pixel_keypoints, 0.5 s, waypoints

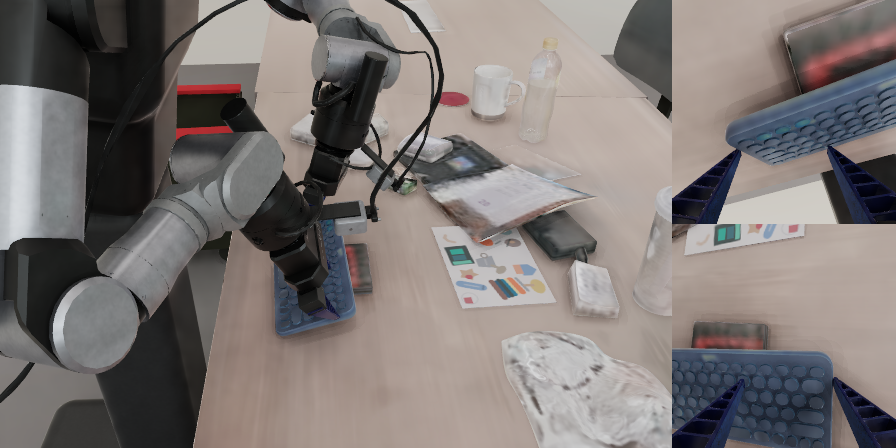R -7 94 903, 47 55 70, 14 73 -67, 89. L -40 -10 1061, -21 83 52, -23 47 -85, 89. Camera 647, -1 -82 -57

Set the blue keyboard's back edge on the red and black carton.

R440527520480548515486633523 L492401505469514506489475501
